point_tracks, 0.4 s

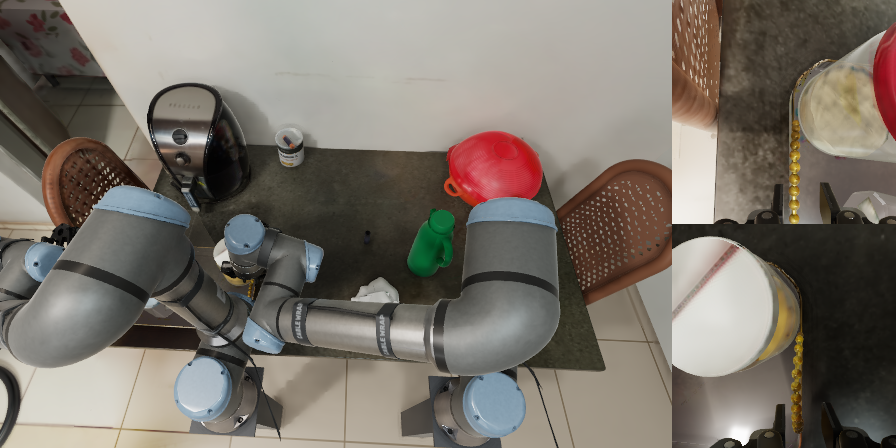R -225 144 962, -17 41 90, 98 13 13, 28. L -612 139 1011, 31 27 91, 95 -12 -29, 28. Camera 1035, 0 -52 -85
0: (248.8, 264.1, 0.855)
1: (241.7, 277.4, 0.959)
2: (260.1, 279.4, 0.965)
10: (74.0, 267.1, 0.902)
11: (122.5, 273.2, 1.005)
12: (109.1, 274.7, 1.018)

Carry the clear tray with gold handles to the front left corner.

0: (248.3, 260.4, 0.832)
1: (234.9, 273.8, 0.935)
2: (266.2, 277.1, 0.945)
10: (63.2, 265.4, 0.878)
11: (118.6, 271.4, 0.976)
12: (95.8, 273.8, 0.999)
